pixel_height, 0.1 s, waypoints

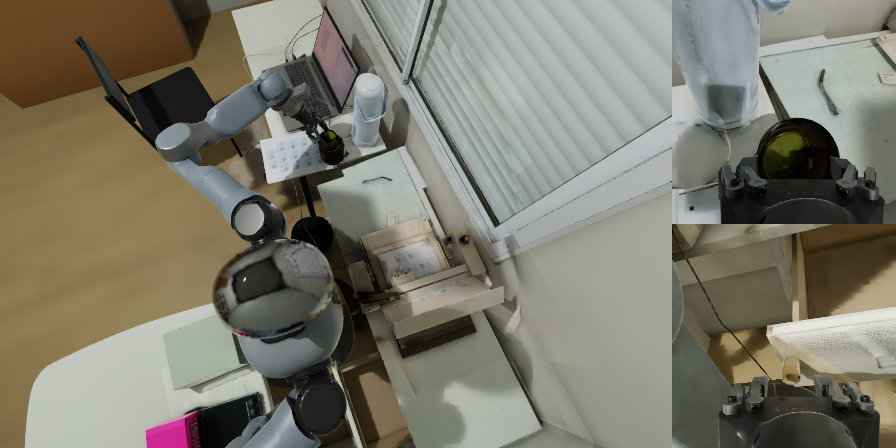R -56 1252 -175, 53 74 42, 35 25 -90, 50. L -30 1062 695, 59 79 -15, -5 -14 -99, 75. Camera 1392, 0 95 31, 100 0 0

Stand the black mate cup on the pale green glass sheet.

R320379140500500500499 L336160335500507498482
